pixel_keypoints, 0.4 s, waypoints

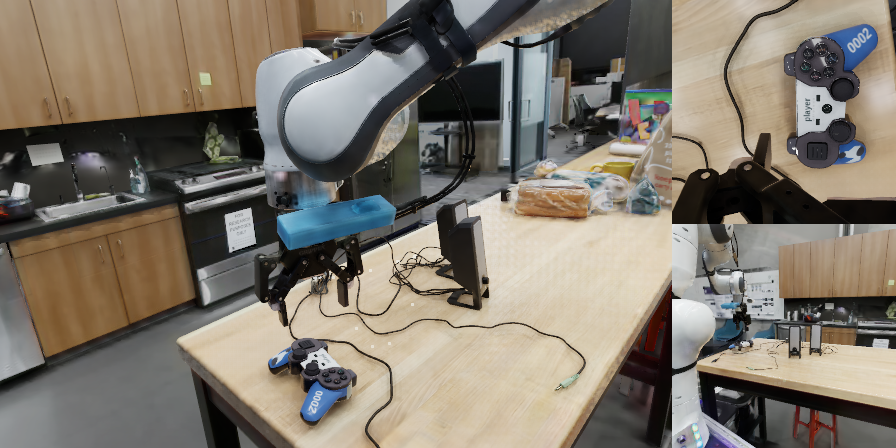R -29 128 586, 9 95 29, -89 21 -41, 88. Camera 413, -8 -95 -30

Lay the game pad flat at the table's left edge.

R468513499510618498443650501
